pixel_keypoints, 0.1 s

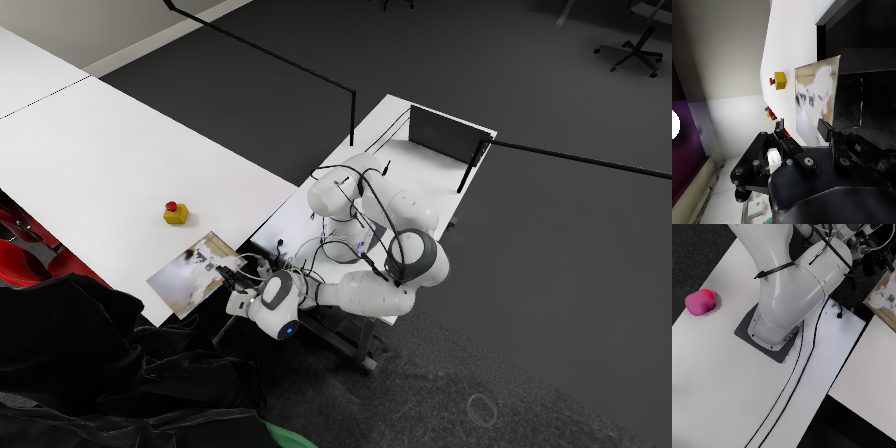R -376 169 1088, -74 -34 58, 14 76 63, 61. Camera 1052, 0 -59 -81

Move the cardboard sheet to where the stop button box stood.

R413616537385581515391597516
